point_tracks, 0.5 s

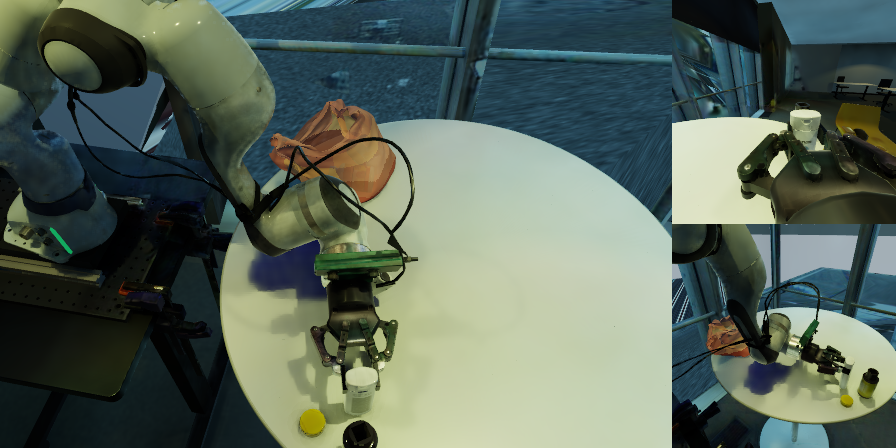R 37 237 807, 10 84 -54, -100 7 -7, 44. Camera 862, 0 -64 -77
0: (351.6, 309.1, 0.872)
1: (381.9, 381.7, 0.809)
2: (339.2, 385.5, 0.805)

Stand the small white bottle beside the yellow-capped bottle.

0: (355.7, 309.6, 0.874)
1: (372.4, 383.1, 0.810)
2: (356.2, 384.5, 0.808)
